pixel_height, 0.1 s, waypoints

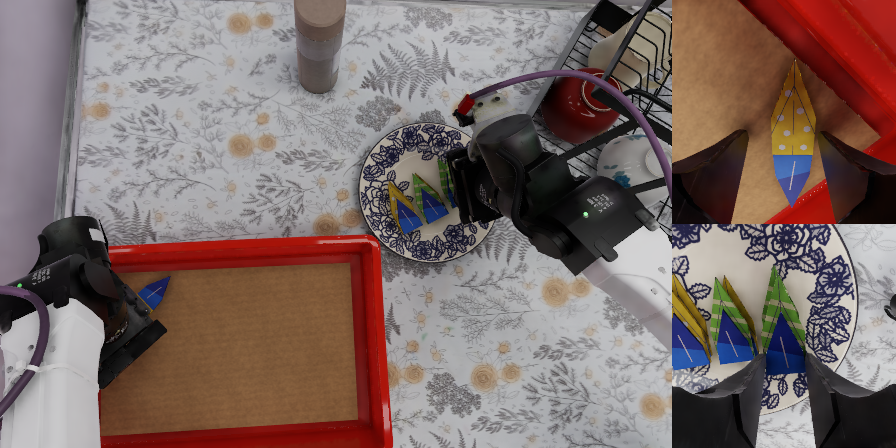R 228 665 138, -14 89 44, 94 -3 35, 34. L -253 692 -47, -28 91 -30, -71 2 71, 58. Camera 723, 5 99 13, 100 -5 0

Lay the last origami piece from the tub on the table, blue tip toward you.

R462185046501495503484 L134319023499500500490
